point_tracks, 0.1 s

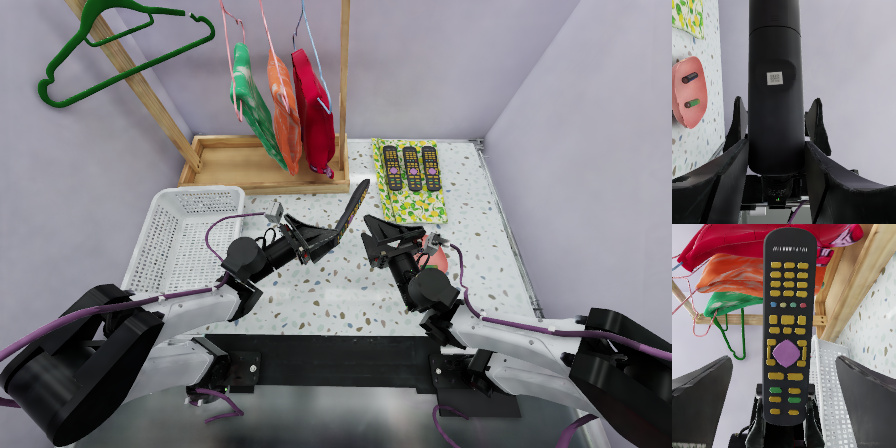R 78 10 567, -30 -84 45, 1 47 88, 84. L -10 29 560, 81 -52 27, -2 -48 -88, 47. Camera 703, 0 -47 -88
0: (390.2, 277.1, 0.513)
1: (372.1, 217.5, 0.522)
2: (367.3, 237.8, 0.613)
10: (286.4, 266.3, 0.528)
11: (331.3, 229.9, 0.531)
12: (332.3, 242.6, 0.589)

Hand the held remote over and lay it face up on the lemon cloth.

0: (389.9, 276.9, 0.513)
1: (371.4, 217.3, 0.522)
2: (366.7, 237.9, 0.614)
10: (286.4, 266.8, 0.529)
11: (331.9, 235.5, 0.552)
12: (332.1, 239.4, 0.570)
